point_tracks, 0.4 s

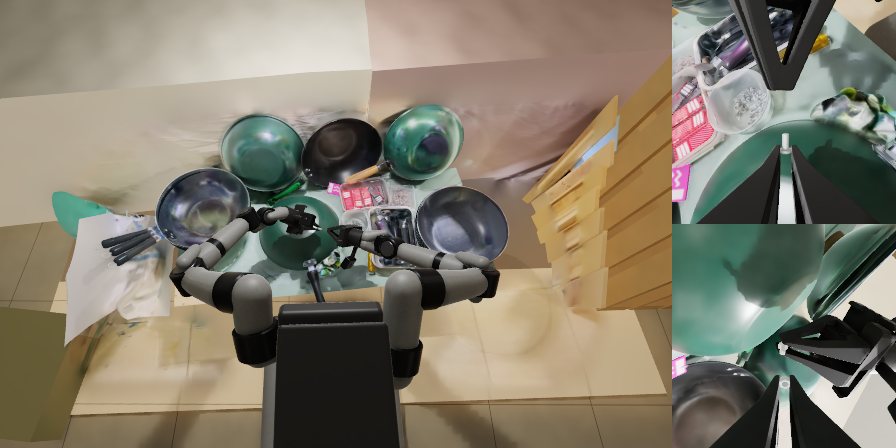R -17 23 1280, -79 -21 57, -59 3 -80, 7. L -68 13 1310, 77 35 53, -32 94 -14, 8. Camera 1313, 1 -46 -89
0: (360.3, 239.0, 1.211)
1: (333.3, 230.5, 1.290)
2: (328.5, 230.9, 1.269)
10: (287.4, 215.4, 1.246)
11: (315.2, 231.6, 1.308)
12: (317.8, 224.1, 1.312)

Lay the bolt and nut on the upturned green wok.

0: (357.9, 239.1, 1.219)
1: (330.5, 230.9, 1.295)
2: (326.3, 231.4, 1.276)
10: (287.4, 215.4, 1.246)
11: (315.6, 230.5, 1.309)
12: (317.5, 225.1, 1.311)
